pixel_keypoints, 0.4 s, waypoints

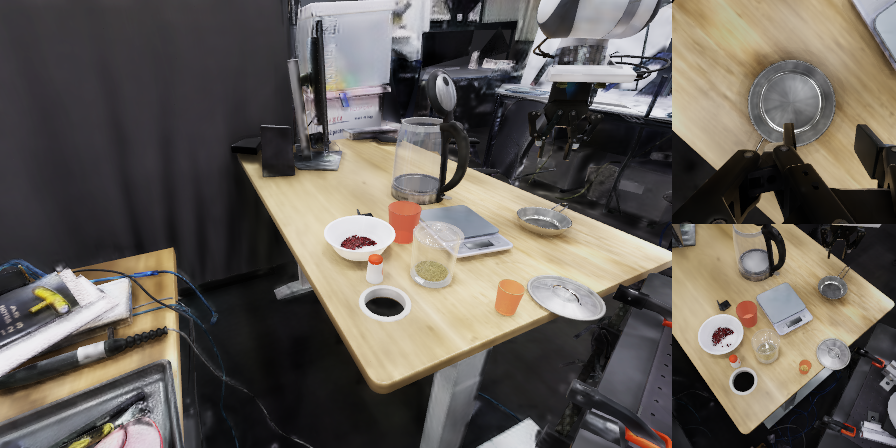R 499 -159 753, -5 94 33, -93 -17 34, 48. Camera 418, -2 -87 -49

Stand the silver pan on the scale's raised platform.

R746377618741453602714443621
